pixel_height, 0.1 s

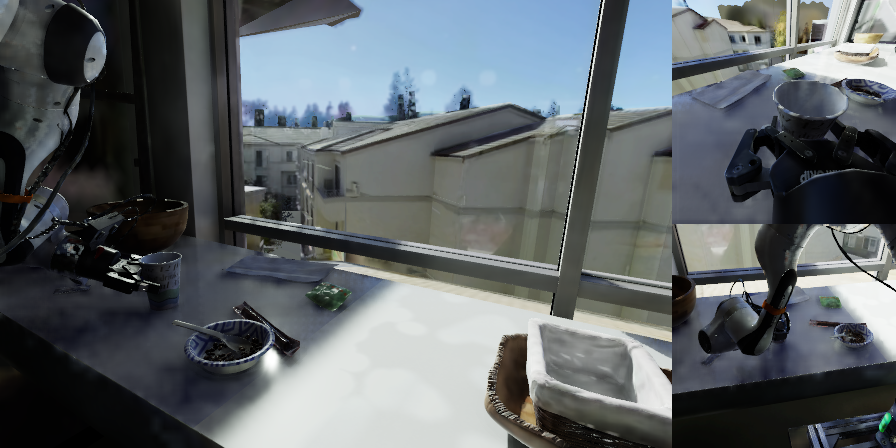R -380 318 776, 93 34 15, 16 0 -99, 87. Camera 374, 0 22 98, 100 -2 0

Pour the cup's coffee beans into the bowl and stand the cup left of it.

R166282056500500500500
